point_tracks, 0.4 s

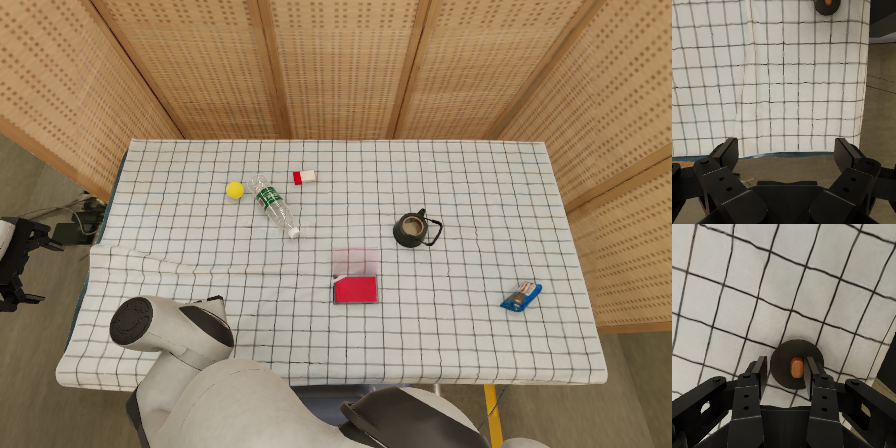R -303 267 764, 0 38 92, 29 88 -36, 34. L -523 88 565, 0 38 92, -5 92 -38, 85. Camera 862, 0 -38 -93
0: (191.2, 329.6, 0.653)
1: (210.6, 321.9, 0.773)
2: (213.9, 344.2, 0.754)
10: (-23.3, 253.2, 0.454)
11: (35.4, 302.3, 0.545)
12: (58.5, 245.3, 0.585)

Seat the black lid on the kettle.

0: (190.9, 335.9, 0.657)
1: (210.3, 327.2, 0.778)
2: (213.5, 349.5, 0.758)
10: (-23.4, 253.1, 0.454)
11: (35.2, 302.2, 0.545)
12: (58.4, 245.2, 0.585)
